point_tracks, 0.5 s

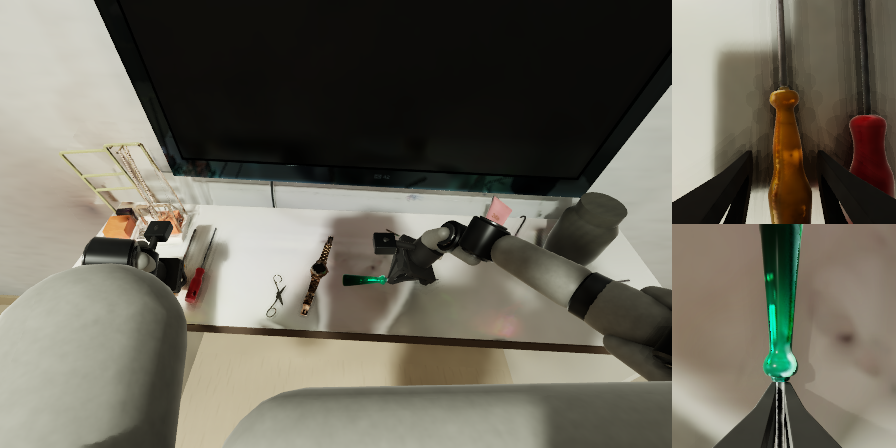R 126 123 738, -50 62 61, -3 -71 70, 5. L -358 124 733, 1 29 96, 100 0 -1, 40. Base. Camera 628, 0 -70 -72
0: (428.5, 248.2, 0.665)
1: (393.3, 283.9, 0.729)
2: (391.6, 274.6, 0.747)
10: (143.3, 271.9, 0.618)
11: (187.5, 280.0, 0.733)
12: (160.2, 280.0, 0.733)
base: (0.000, 0.000, 0.000)

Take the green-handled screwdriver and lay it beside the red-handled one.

0: (427.8, 232.1, 0.635)
1: (388.9, 265.8, 0.706)
2: (387.0, 257.7, 0.718)
10: (153.0, 249.1, 0.587)
11: (203.8, 264.3, 0.696)
12: (174.6, 260.3, 0.706)
base: (0.000, 0.000, 0.001)
